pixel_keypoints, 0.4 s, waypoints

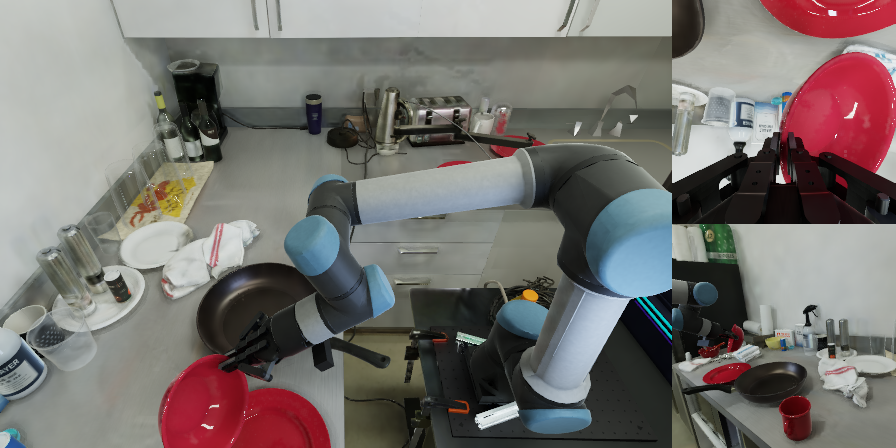R -181 236 641, -86 47 19, 17 62 -76, 6. Camera 801, 0 -78 -62

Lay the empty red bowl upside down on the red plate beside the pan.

R475702493407723461409741482
